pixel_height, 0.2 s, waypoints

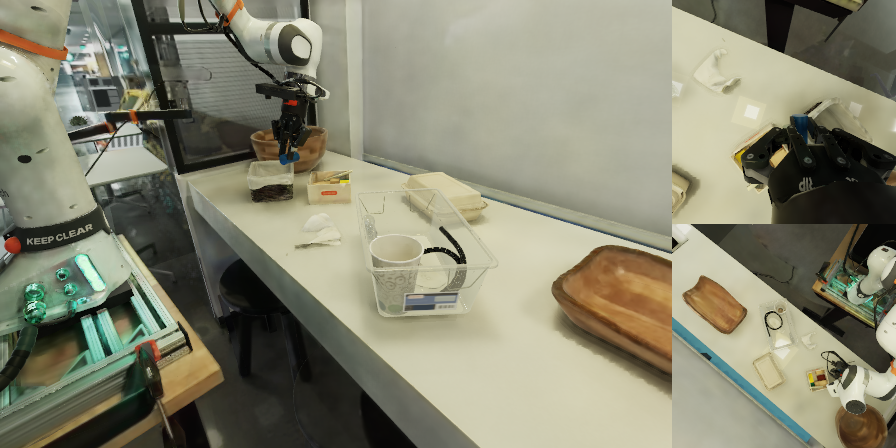R -159 247 967, -26 95 -18, -80 -11 59, 28. Camera 406, -2 45 89, 100 6 0

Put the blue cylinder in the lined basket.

R276150166499511501472
